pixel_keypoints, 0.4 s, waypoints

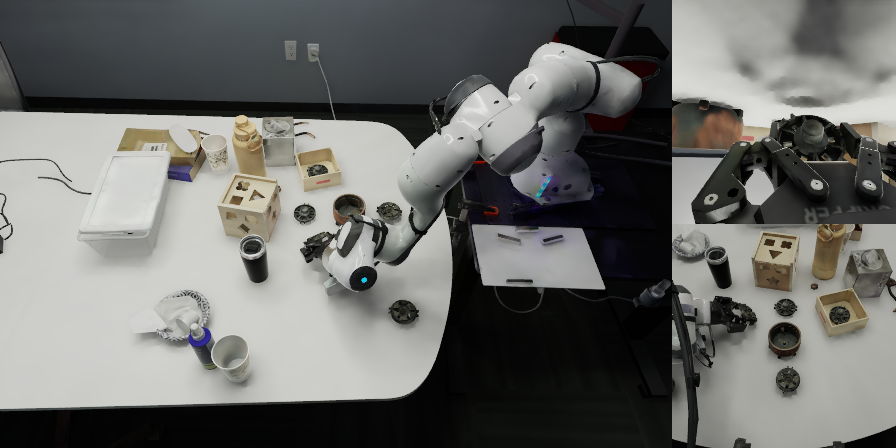R -57 49 1395, -35 -24 91, -89 39 -25, 70. Camera 1140, 0 -64 -77

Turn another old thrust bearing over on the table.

R493545500485522496471531501
